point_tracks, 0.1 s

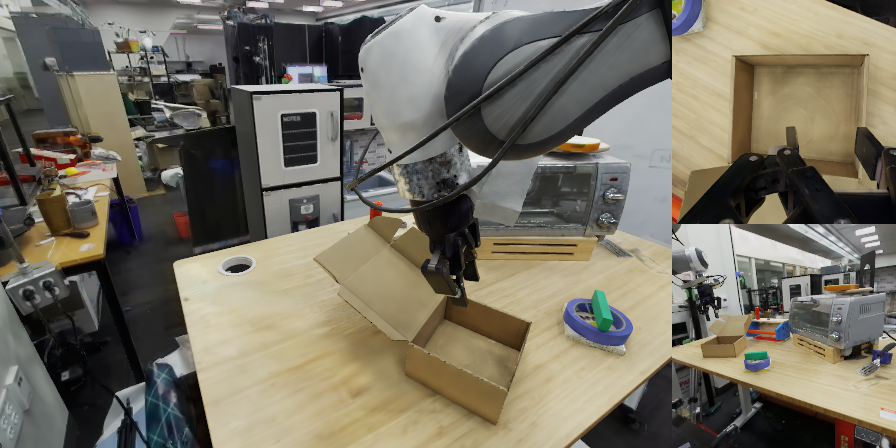R 182 89 477, 38 82 42, -55 57 -61, 44. Camera 475, 0 -90 -44
0: (444.3, 216.1, 0.426)
1: (472.5, 272.0, 0.496)
2: (457.9, 303.1, 0.457)

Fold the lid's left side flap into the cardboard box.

0: (410.5, 223.3, 0.430)
1: (441.5, 284.2, 0.494)
2: (420.6, 312.8, 0.455)
